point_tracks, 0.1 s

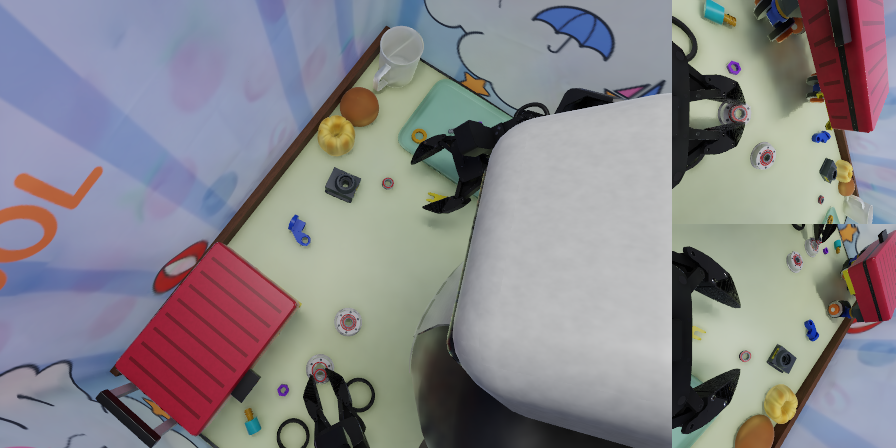R 165 -78 805, -64 29 72, -21 -96 20, 92. L -31 308 777, -31 -52 79, 91 -41 8, 27. Camera 871, 0 -21 -98
0: (465.1, 163.8, 0.719)
1: (421.6, 212.3, 0.794)
2: (408.2, 161.8, 0.816)
10: (339.7, 434.0, 0.681)
11: (331.2, 372.0, 0.778)
12: (310.1, 382.2, 0.775)

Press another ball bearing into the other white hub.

10: (338.7, 430.5, 0.686)
11: (327.3, 370.7, 0.783)
12: (313.0, 377.6, 0.780)
